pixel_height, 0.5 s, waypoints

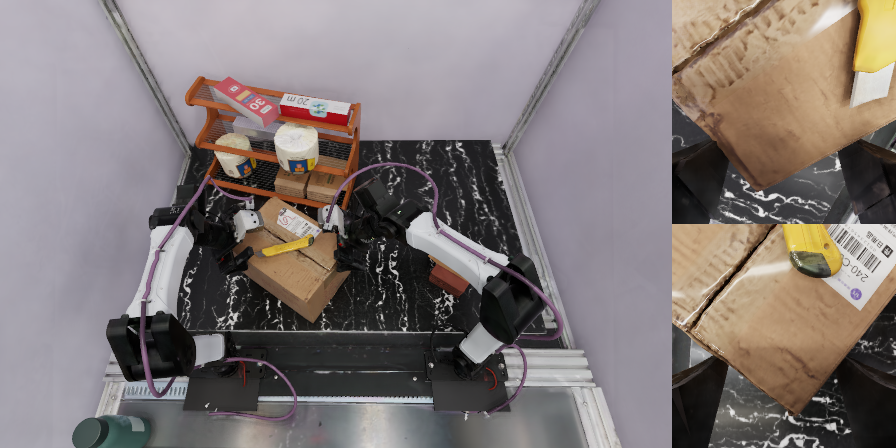R -11 805 405, -77 64 -3, -6 -2 100, 89. L -261 812 411, 52 81 25, 37 5 -93, 89. Camera 975, -2 86 51, 100 2 0

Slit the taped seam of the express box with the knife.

R342254158498497500499 L247255156496502495500
